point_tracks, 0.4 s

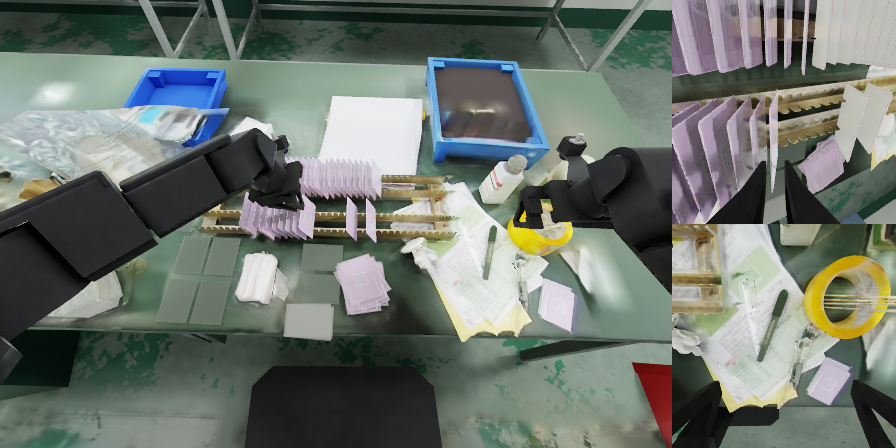R 367 -5 518, 0 34 94, 100 0 0, 99. L -79 -38 615, 38 46 80, 92 -16 -35, 13. Base. Camera 618, 0 -50 -87
0: (606.2, 190.4, 0.405)
1: (513.2, 221.3, 0.519)
2: (582.2, 221.3, 0.518)
10: (263.9, 169.8, 0.519)
11: (304.7, 203.9, 0.609)
12: (290.5, 206.8, 0.620)
base: (0.000, 0.000, 0.000)

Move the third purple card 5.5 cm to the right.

10: (263.4, 170.3, 0.520)
11: (304.2, 204.3, 0.610)
12: (289.7, 207.2, 0.622)
